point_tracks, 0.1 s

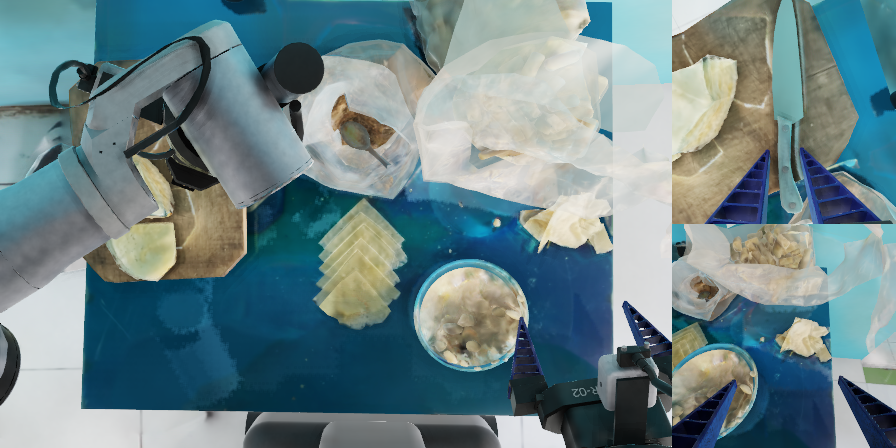R 240 94 765, -11 -78 62, 99 -15 -1, 103. L -138 -99 810, -27 -9 96, 35 -94 1, 32. Camera 870, -4 -4 -100
0: (616.2, 431.2, 0.691)
1: (514.6, 327.4, 0.766)
2: (636.8, 308.6, 0.764)
10: (219.6, 127.3, 0.695)
11: (214.6, 108.1, 0.811)
12: (197.6, 153.7, 0.810)

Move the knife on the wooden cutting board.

10: (220.0, 128.4, 0.697)
11: (213.3, 113.5, 0.812)
12: (199.5, 150.5, 0.812)
